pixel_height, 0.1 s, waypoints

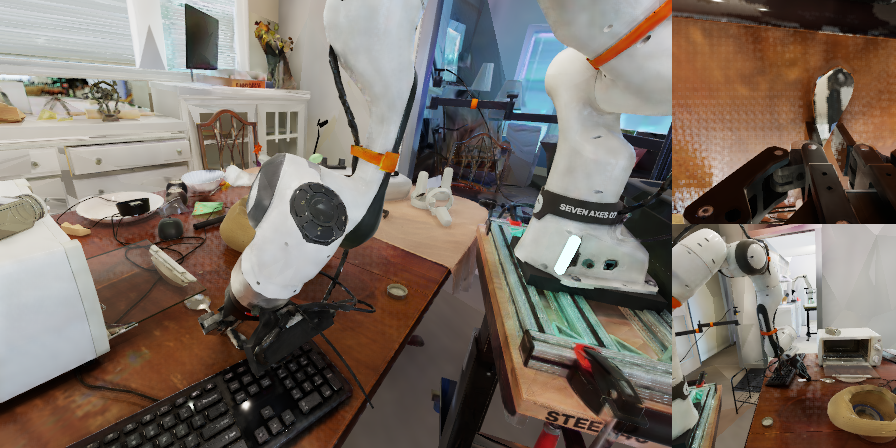R -156 406 444, -43 81 38, -68 -2 -73, 17. Camera 421, 3 41 91, 100 -8 0

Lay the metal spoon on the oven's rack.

R234315030501500500483
